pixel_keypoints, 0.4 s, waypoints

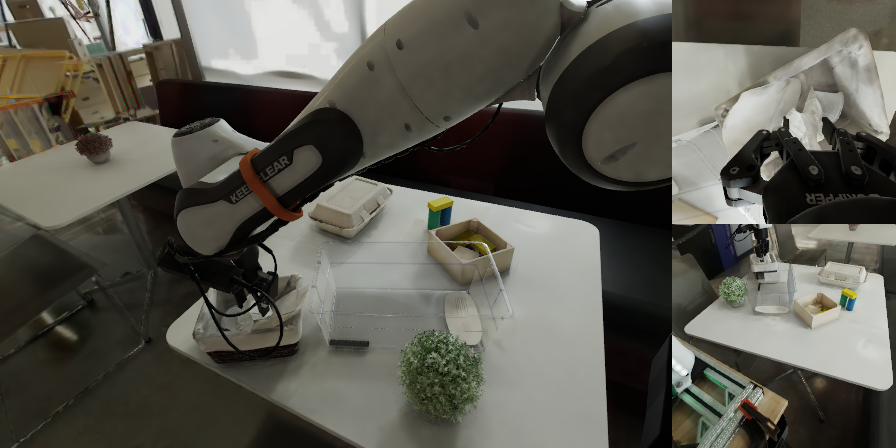R -154 152 688, 10 82 56, -88 -19 44, 50. Camera 573, -7 -83 -56

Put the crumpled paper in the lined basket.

R400549503421628516408620491
